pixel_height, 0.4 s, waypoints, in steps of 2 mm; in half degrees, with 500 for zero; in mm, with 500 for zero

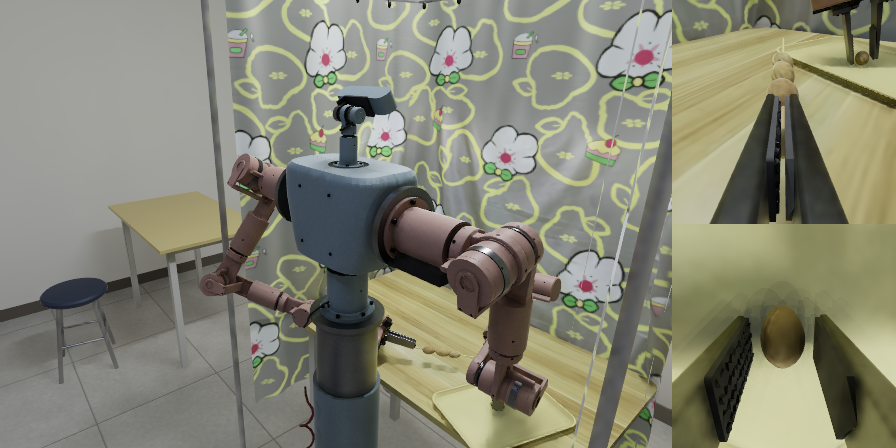R 419 811 943, -12 97 -23, -33 -25 -91, 32. L 224 774 1149, 94 19 -29, -29 0 -96, 1. Camera 834, 0 33 95, 100 0 0

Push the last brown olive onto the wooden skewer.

R497403010500499500486 L411343030500500500499
